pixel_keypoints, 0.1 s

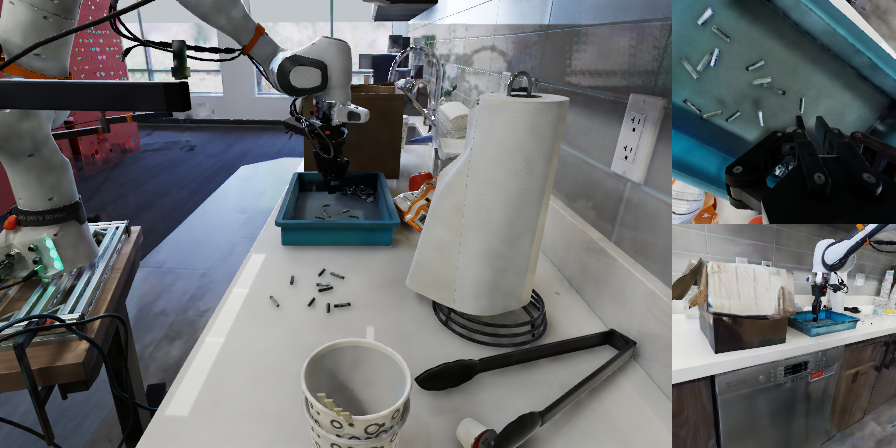R -15 -92 1054, -3 92 39, -53 -35 78, 21. Camera 380, 0 -92 -39

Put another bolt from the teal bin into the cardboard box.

R496378498499451501493446496
